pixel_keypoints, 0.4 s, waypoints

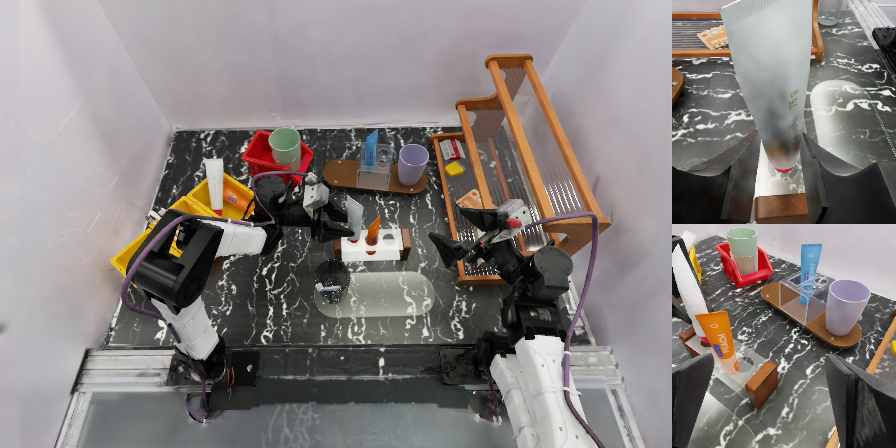R 237 -3 719, -60 -71 37, 80 -52 30, 90. L 33 4 821, 100 5 0, -4 84 -54, 29. Camera 849, -2 -51 -86

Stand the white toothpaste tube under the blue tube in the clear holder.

R660563500595520499634477501 L463502508514512515514501496
